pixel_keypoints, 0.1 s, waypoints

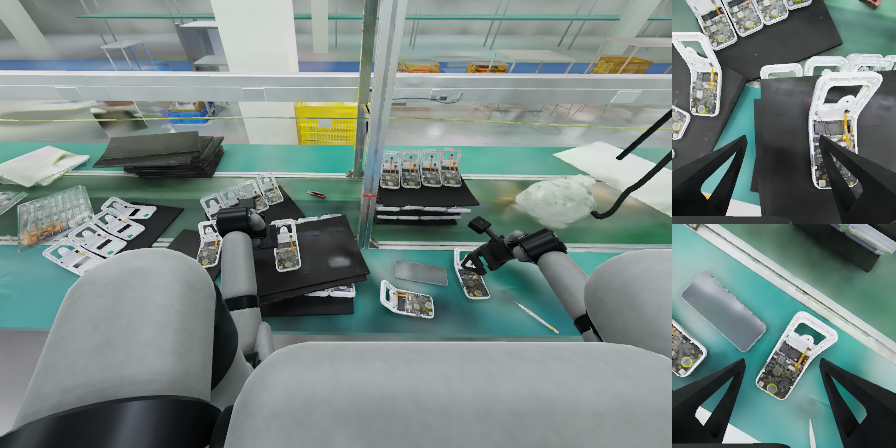R 429 109 735, -22 35 91, 85 -39 35, 89. L -238 57 715, -12 24 96, 98 -14 15, 88. Base. Camera 702, 0 -70 -72

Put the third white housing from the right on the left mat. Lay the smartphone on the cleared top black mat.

R664537507621571492640541509 L427510479455519482415528483 B499501500
